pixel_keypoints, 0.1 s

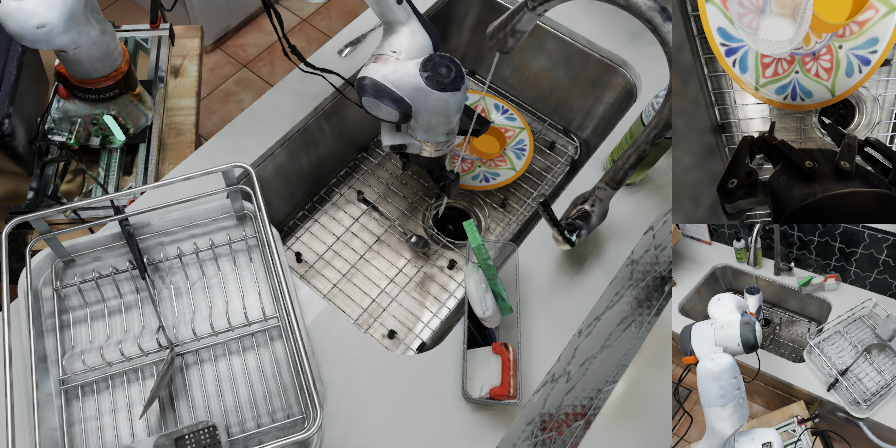R 178 -85 1144, 6 41 91, 69 64 -34, 88. Camera 777, 1 -47 -88

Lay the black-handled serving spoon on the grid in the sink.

R567403414540430421587475424
